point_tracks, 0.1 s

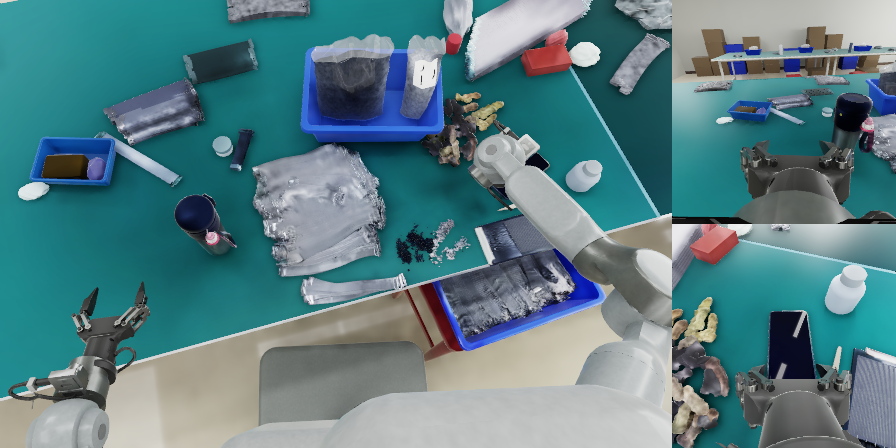R 453 -120 1142, 41 2 91, 61 74 -29, 89. L -426 125 859, -12 -68 72, 99 -13 5, 89. Camera 1035, 0 -37 -93
0: (506.2, 172.5, 1.033)
1: (494.2, 163.6, 1.158)
2: (524.1, 193.0, 1.126)
10: (103.8, 340.4, 0.772)
11: (147.7, 283.7, 0.862)
12: (91.6, 291.0, 0.856)

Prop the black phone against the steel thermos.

0: (505.4, 173.7, 1.038)
1: (493.4, 164.7, 1.163)
2: (523.4, 194.0, 1.132)
10: (103.7, 340.6, 0.772)
11: (147.7, 283.8, 0.862)
12: (91.4, 291.1, 0.856)
